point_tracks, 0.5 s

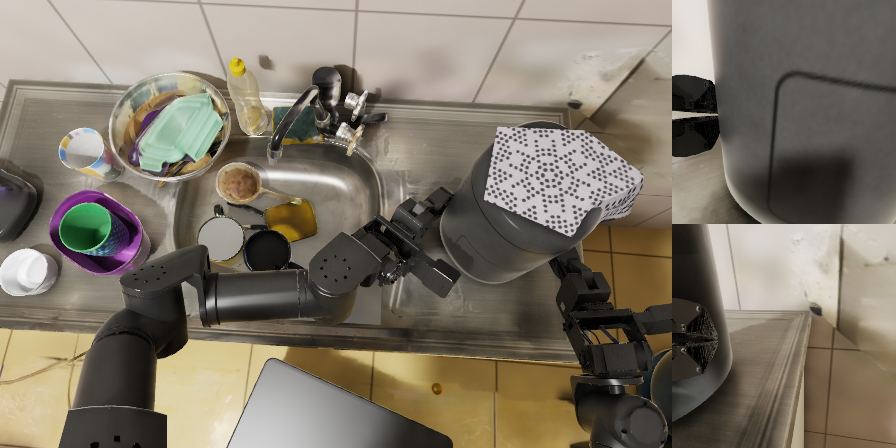R 405 22 924, -6 -71 70, 3 70 72, 0. L 218 -55 956, 65 -42 63, -23 67 70, 0. Camera 969, 0 -30 -96
0: (577.8, 287.0, 0.840)
1: (553.4, 231.9, 0.916)
2: (550.4, 239.2, 0.931)
10: (414.4, 221.6, 0.881)
11: (446.6, 199.2, 0.963)
12: (450.7, 191.8, 0.949)

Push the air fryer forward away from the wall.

0: (579.4, 289.8, 0.841)
1: (554.3, 235.1, 0.919)
2: (551.5, 242.4, 0.933)
10: (408.4, 222.5, 0.884)
11: (440.5, 200.4, 0.967)
12: (444.5, 193.1, 0.953)
